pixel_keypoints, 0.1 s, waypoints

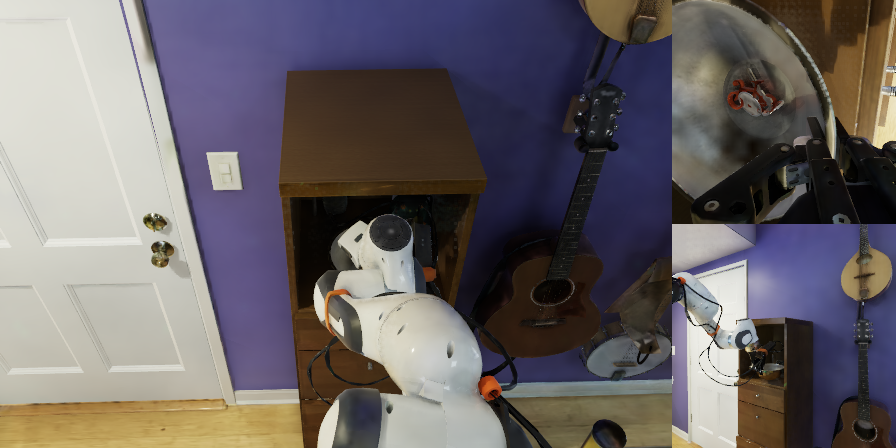R 81 137 1210, -2 36 93, 2 93 -36, 10. Camera 1199, 0 -74 -68

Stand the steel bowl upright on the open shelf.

R541570500536572505538615495
